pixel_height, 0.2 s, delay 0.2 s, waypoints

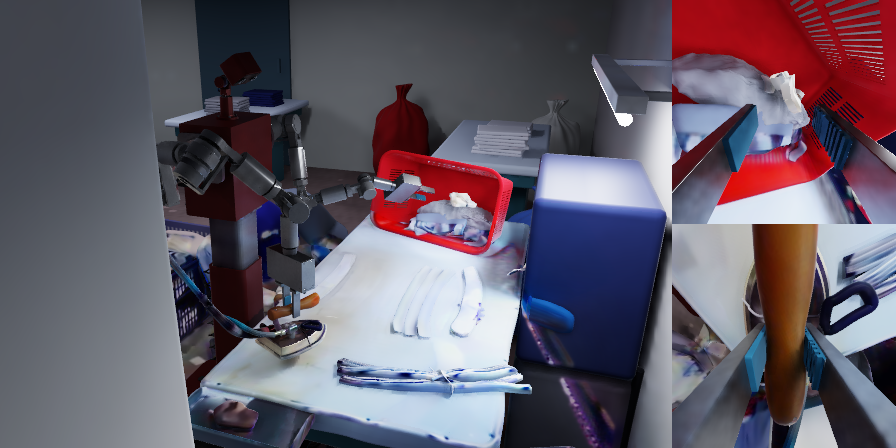R -118 752 1394, 0 100 -1, 68 0 -73, 27. L 371 714 2307, 88 31 36, 47 -67 -57, 51. Camera 899, 0 34 94, 100 0 0

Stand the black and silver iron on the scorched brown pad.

R291310147500501501473 L427194185499501501499
